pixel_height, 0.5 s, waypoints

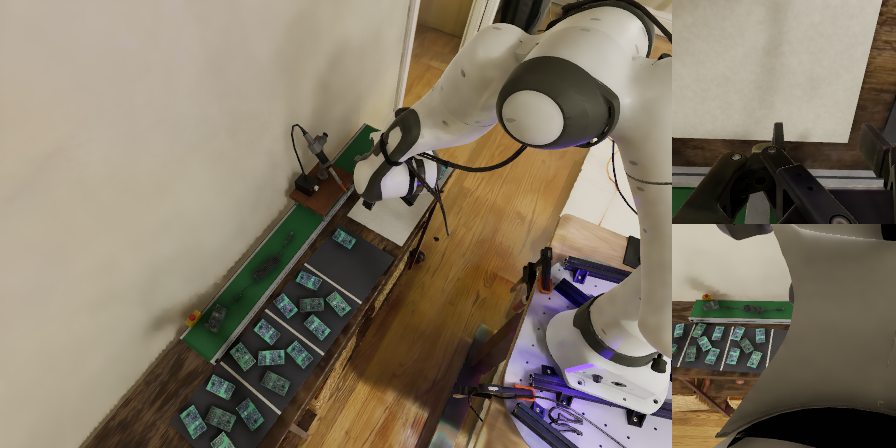R 108 916 627, -14 99 8, -53 -1 -85, 59. Camera 993, 0 86 51, 100 0 0

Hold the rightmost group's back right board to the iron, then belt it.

R361215083502504502499
